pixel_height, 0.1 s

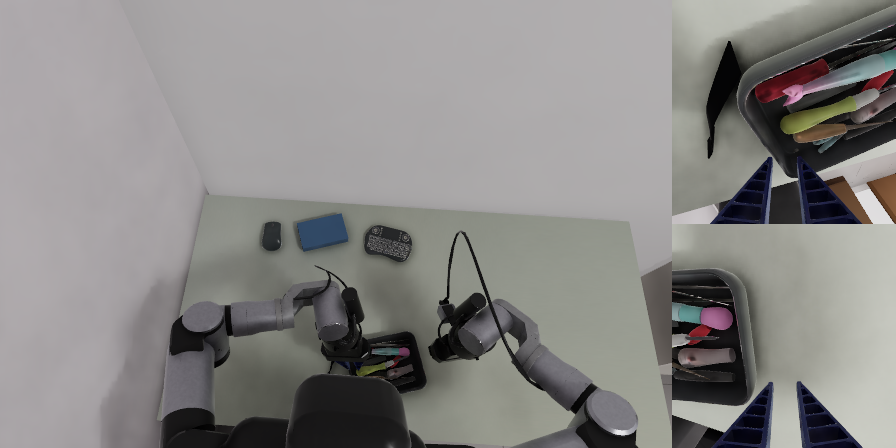R 288 1260 179, -17 98 -3, 97 18 18, 22. L 58 1268 158, 24 93 -28, 96 -27 -7, 23. Camera 1336, 1 91 40, 100 -1 0

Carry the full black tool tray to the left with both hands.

R429356071500499500499 L349366065489479508499
